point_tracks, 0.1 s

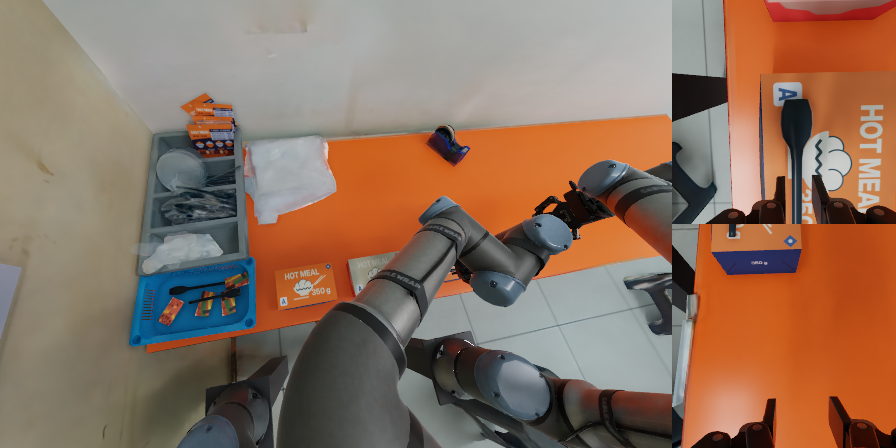R 619 14 742, -42 40 81, -17 -92 36, 41. L 362 136 715, -9 38 92, -18 -91 36, 22. Camera 777, 9 -38 -92
0: (580.0, 211.5, 0.644)
1: (536.7, 237.4, 0.731)
2: (527.5, 219.7, 0.753)
10: (481.0, 258.9, 0.605)
11: (452.7, 261.9, 0.723)
12: (457.7, 275.5, 0.707)

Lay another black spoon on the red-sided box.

0: (580.0, 211.5, 0.644)
1: (536.6, 237.4, 0.731)
2: (527.5, 219.7, 0.753)
10: (478.8, 257.1, 0.605)
11: (450.7, 260.4, 0.723)
12: (456.0, 274.0, 0.708)
